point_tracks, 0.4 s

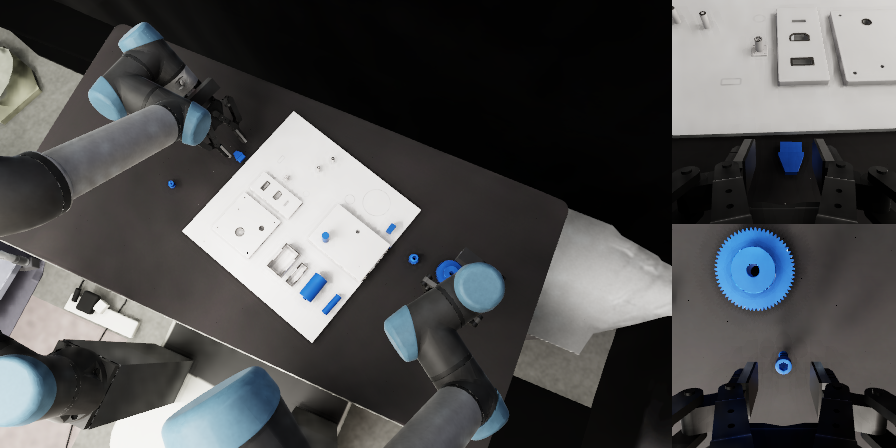R 222 166 1064, 0 25 97, 77 62 -16, 36. L -235 -182 1165, 53 63 57, -66 72 -18, 39. Camera 1130, 0 -24 -97
0: (456.2, 297.8, 0.948)
1: (432.4, 295.4, 1.068)
2: (454.2, 312.8, 1.059)
10: (196.3, 103.4, 1.097)
11: (223.3, 152.8, 1.160)
12: (241.6, 134.6, 1.171)

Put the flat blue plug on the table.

0: (456.4, 297.8, 0.947)
1: (432.6, 295.4, 1.068)
2: (454.4, 312.8, 1.059)
10: (196.6, 108.2, 1.103)
11: (223.2, 157.1, 1.166)
12: (241.4, 139.1, 1.177)
